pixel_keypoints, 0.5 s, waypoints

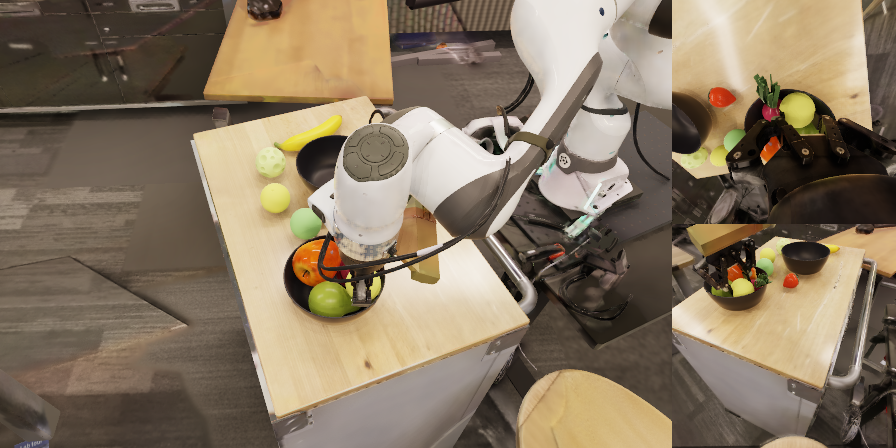R 39 96 793, -1 49 87, -7 87 -49, 48. Camera 728, 0 -65 -76

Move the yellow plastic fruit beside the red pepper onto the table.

R529512444524555439524578463
